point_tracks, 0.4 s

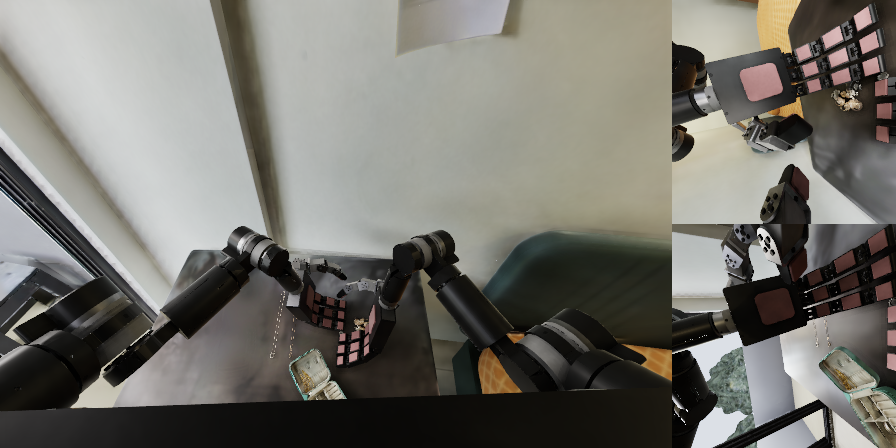R 6 244 837, -37 -9 93, -48 87 -10, 117, tips -37 84 168, 68 207 224, 67 235 199, 65 257 170. L 26 195 877, 52 -39 76, -37 -91 -20, 117, tips -34 -91 164, 55 -219 212, 51 -241 184, 45 -260 152. Base. Camera 924, 1 -69 -73
0: (355.9, 326.1, 0.726)
1: (349.3, 287.5, 0.844)
2: (326.6, 330.4, 0.830)
3: (-0.037, 0.084, 0.168)
4: (0.068, 0.207, 0.224)
5: (0.067, 0.235, 0.199)
6: (0.065, 0.257, 0.170)
10: (322.5, 313.3, 0.785)
11: (336.0, 268.7, 0.863)
12: (352.7, 307.9, 0.891)
13: (-0.034, -0.091, 0.164)
14: (0.055, -0.219, 0.212)
15: (0.051, -0.241, 0.184)
16: (0.045, -0.260, 0.152)
base: (0.000, 0.000, 0.000)

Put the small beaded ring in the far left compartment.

0: (355.7, 324.9, 0.722)
1: (349.3, 286.1, 0.840)
2: (326.3, 329.1, 0.827)
4: (0.069, 0.208, 0.225)
6: (0.066, 0.257, 0.170)
10: (322.3, 312.8, 0.781)
11: (335.9, 268.0, 0.858)
12: (352.7, 307.5, 0.886)
13: (-0.033, -0.091, 0.165)
14: (0.056, -0.218, 0.212)
15: (0.051, -0.241, 0.183)
16: (0.047, -0.261, 0.153)
